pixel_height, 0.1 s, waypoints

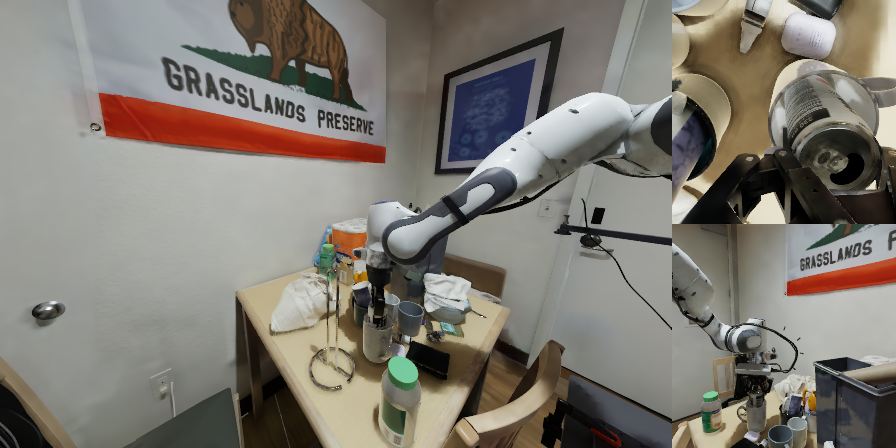R 128 394 520, 0 100 -2, -12 -2 -99, 50. Camera 533, 0 21 98, 100 -1 0

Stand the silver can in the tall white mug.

R377317130502500500499
